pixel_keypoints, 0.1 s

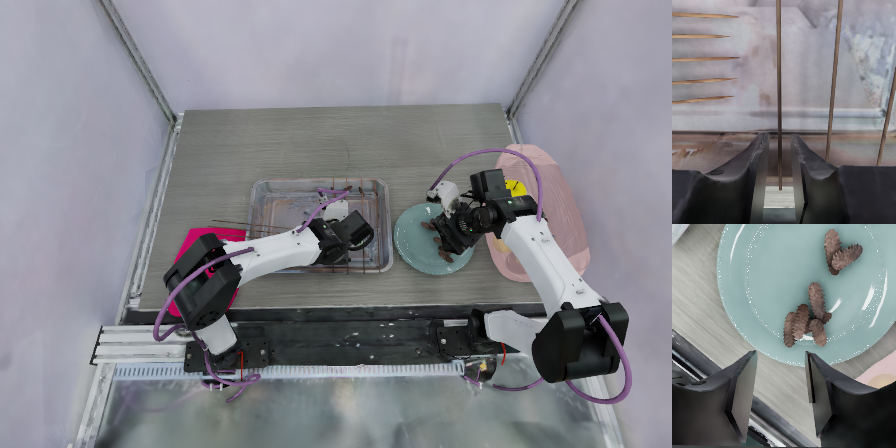R 281 40 907, -34 15 93, 68 -64 36, 41. L -7 78 959, 0 -5 100, 100 0 0, 16. Camera 941, -1 -47 -88

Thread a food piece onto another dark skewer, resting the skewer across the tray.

R641504516603523520618508514 L497555498505545498488545498
